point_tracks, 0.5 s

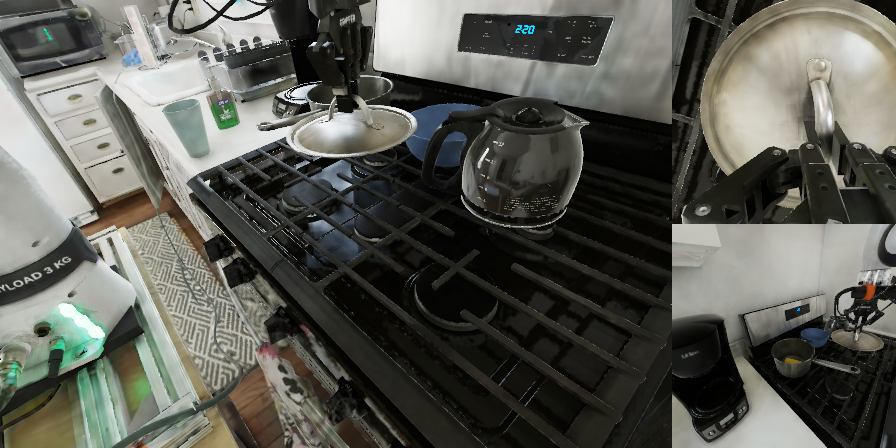R 17 -174 487, 11 79 61, 50 -57 65, 14. Camera 367, -13 -78 -62
0: (338.5, 1.2, 0.414)
1: (342.0, 105.3, 0.475)
2: (353.4, 97.1, 0.498)

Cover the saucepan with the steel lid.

0: (334.0, -17.2, 0.469)
1: (340.3, 76.8, 0.536)
2: (346.6, 73.0, 0.548)
